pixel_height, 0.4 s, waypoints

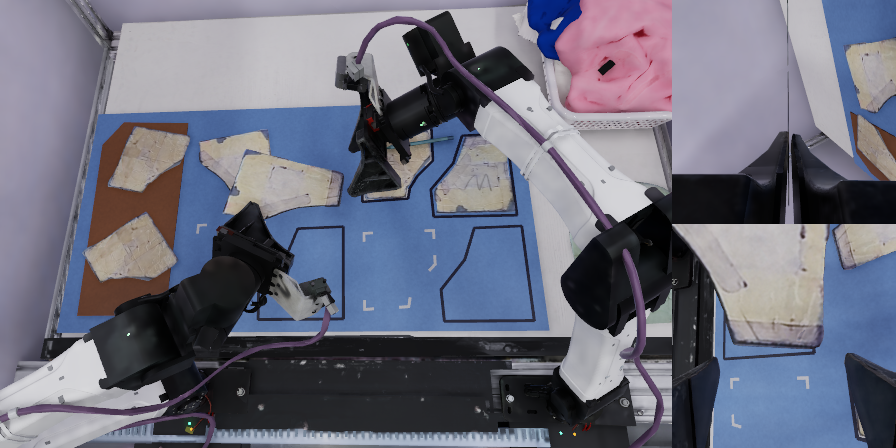R -16 640 318, -87 46 -18, 0 36 93, 88. L -156 620 236, 34 45 82, -29 88 -37, 2. Camera 849, -6 94 33, 100 7 0

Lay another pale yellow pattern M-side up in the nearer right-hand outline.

R402152229497559504501 L268210214446498473498
